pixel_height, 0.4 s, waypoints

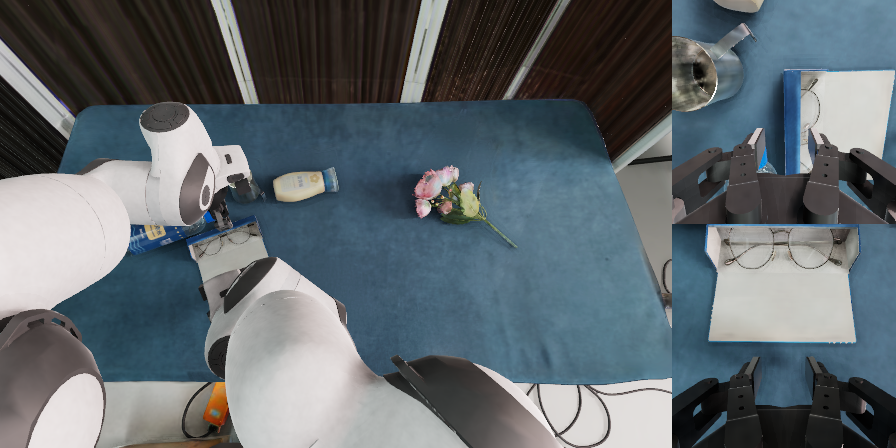R -203 836 195, -19 86 47, 92 0 39, 40. L -250 781 360, -1 100 -2, 37 -2 -93, 40. Camera 867, 0 92 40, 100 0 0

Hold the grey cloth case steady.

R243295030500500500499 L225214081502498499499
